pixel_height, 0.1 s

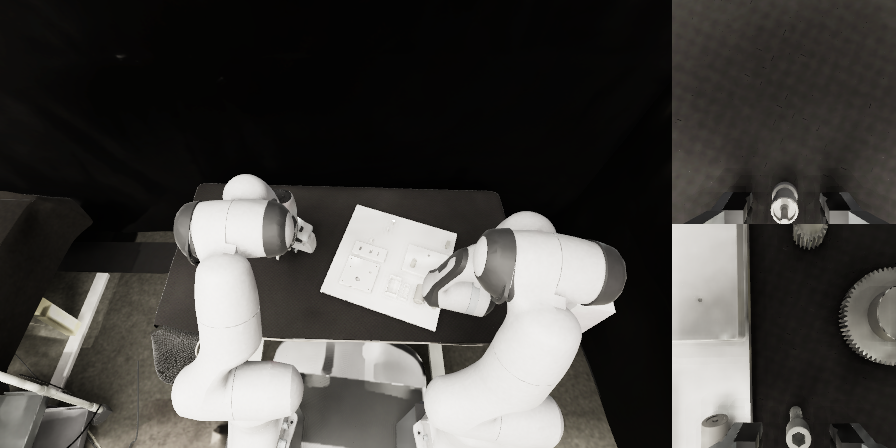R 381 1118 492, 0 100 0, 93 0 -37, 36. L -159 1134 691, -1 100 0, 94 0 -35, 38. Camera 1152, 1 82 57, 100 -1 0

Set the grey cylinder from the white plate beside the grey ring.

R449284083501500500501 L289247017500500500499
